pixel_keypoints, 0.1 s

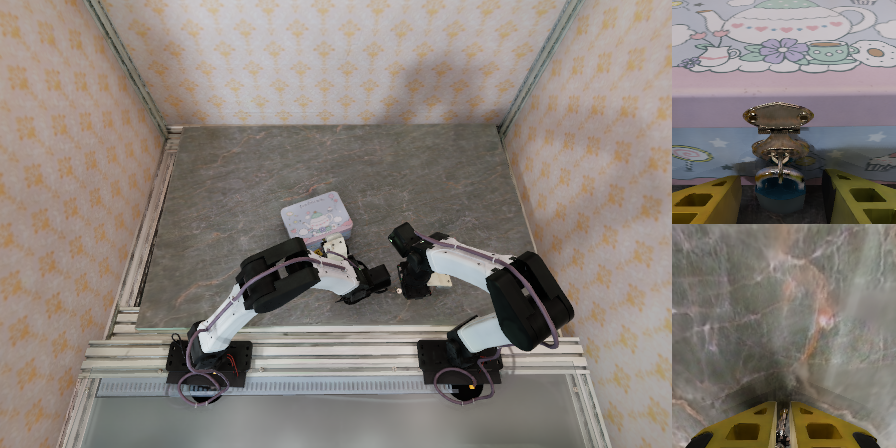R 194 176 993, -2 50 87, 15 86 -49, 5. L -26 70 1041, -37 -56 74, 92 -33 21, 41. Camera 963, 1 -49 -87

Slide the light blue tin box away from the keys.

R580560506570582503572591507 L503566513496522511479531513
